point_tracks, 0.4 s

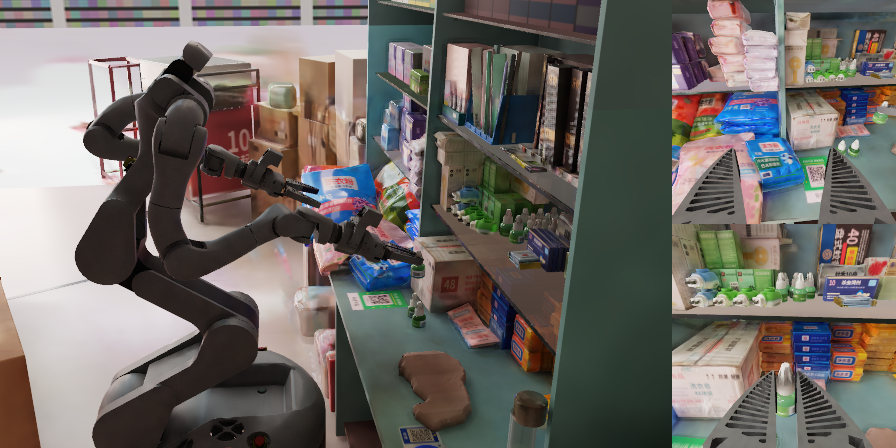R 220 95 1884, 90 28 33, 22 34 -91, 25. L -62 -83 2160, 92 34 21, 7 36 -93, 119. Base. Camera 966, 0 -94 -34
0: (377.6, 246.5, 1.845)
1: (413.5, 255.3, 1.904)
2: (418.8, 261.6, 1.863)
10: (280.8, 184.4, 2.135)
11: (317.5, 205.2, 2.096)
12: (315.4, 190.8, 2.224)
base: (0.000, 0.000, 0.000)

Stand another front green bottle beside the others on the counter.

0: (370.4, 262.8, 1.880)
1: (406.3, 272.0, 1.934)
2: (410.3, 277.0, 1.902)
10: (280.8, 184.4, 2.135)
11: (317.4, 205.3, 2.096)
12: (315.3, 190.8, 2.224)
